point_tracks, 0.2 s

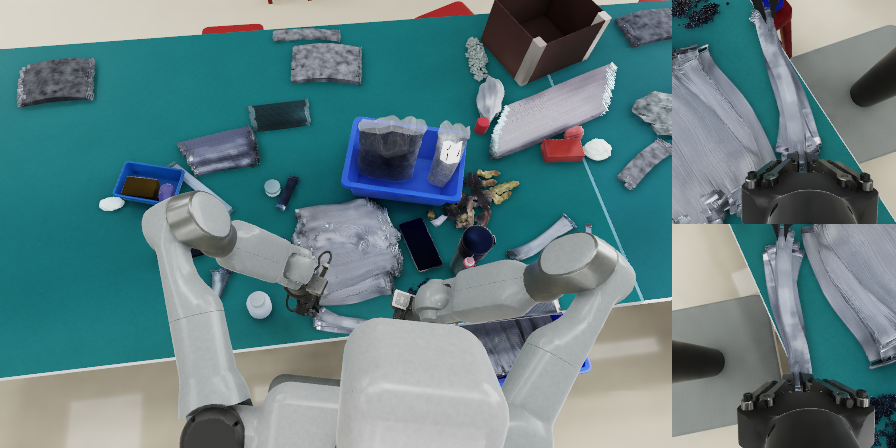R 146 287 1371, -25 39 89, 26 -86 45, 10. L -54 249 1385, 19 53 83, -41 81 -42, 10. Camera 1384, 2 -45 -89
0: (405.9, 319.3, 1.264)
1: (388.2, 334.1, 1.364)
2: (390.5, 323.7, 1.377)
10: (306.1, 296.3, 1.286)
11: (314.1, 318.8, 1.379)
12: (318.7, 309.3, 1.392)

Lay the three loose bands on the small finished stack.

0: (405.9, 319.4, 1.264)
1: (388.6, 332.5, 1.366)
2: (390.1, 325.6, 1.375)
10: (306.1, 296.2, 1.287)
11: (314.9, 317.2, 1.382)
12: (318.0, 310.8, 1.390)
